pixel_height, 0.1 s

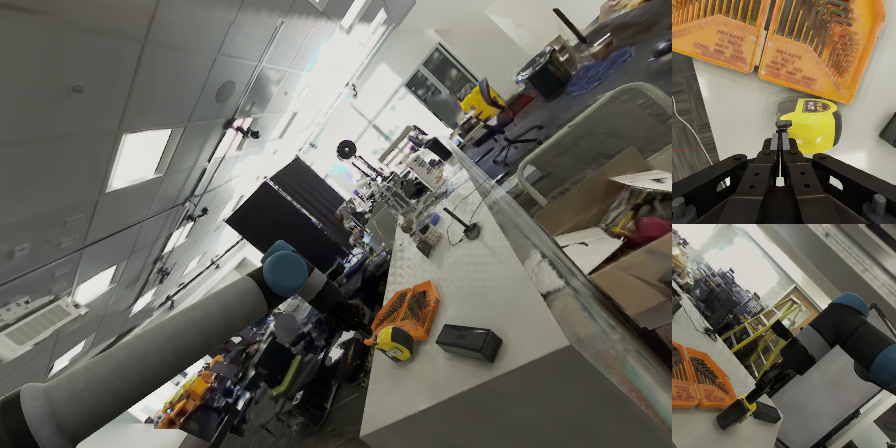R -206 274 651, -1 100 -1, 85 0 -53, 1. Camera 386, -8 7 99, 66 75 0

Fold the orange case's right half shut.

R373315121501510499521
